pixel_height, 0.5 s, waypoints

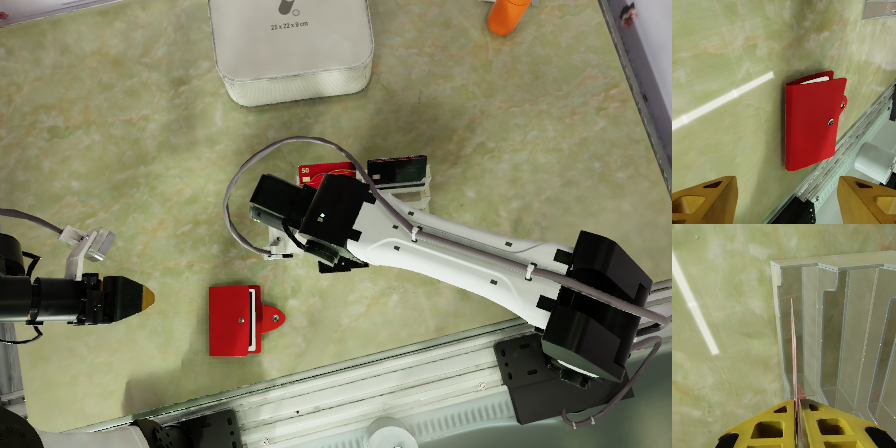R 8 724 103, 4 100 9, -8 -8 99, 1. L -287 722 11, 72 70 1, 69 -72 3, 49. Camera 808, 0 99 17, 100 0 0

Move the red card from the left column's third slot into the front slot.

R339235059501500503499 L139300086500500500501
